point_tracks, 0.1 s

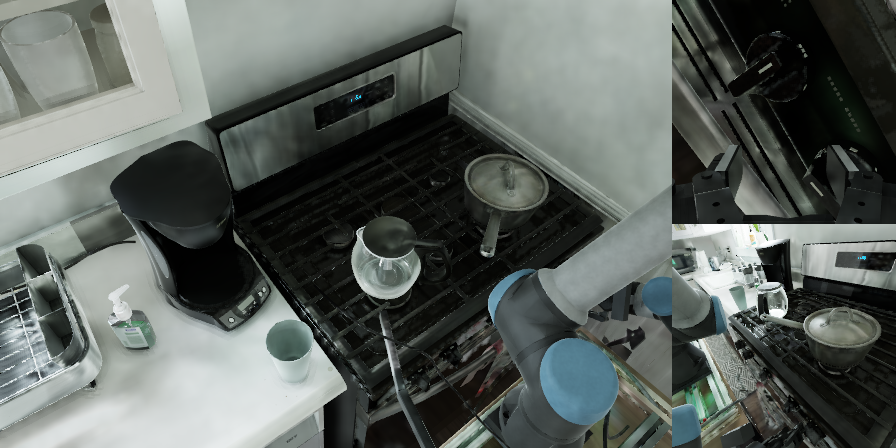R 585 155 1270, -61 -8 79, 9 -100 -3, 52. Camera 991, 0 -66 -75
0: (623.7, 296.2, 1.175)
1: (571.2, 301.2, 1.271)
2: (574.3, 272.4, 1.269)

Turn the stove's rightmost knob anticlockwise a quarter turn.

0: (623.1, 297.4, 1.178)
1: (570.7, 302.3, 1.274)
2: (573.5, 273.7, 1.271)
